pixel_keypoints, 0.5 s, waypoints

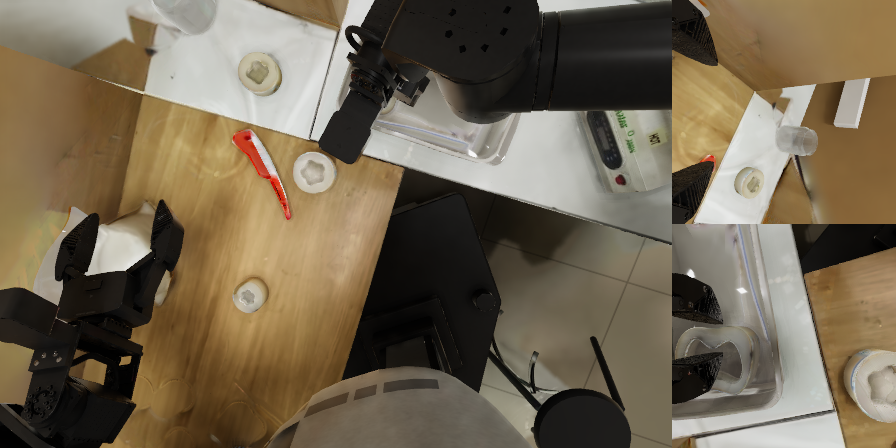R 85 -206 629, 12 -12 99, -87 -50 4, 29. L -270 -28 539, -8 -85 52, 98 -18 -13, 92. Camera 700, -12 11 -99

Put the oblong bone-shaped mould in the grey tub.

R556266468572311473540285475
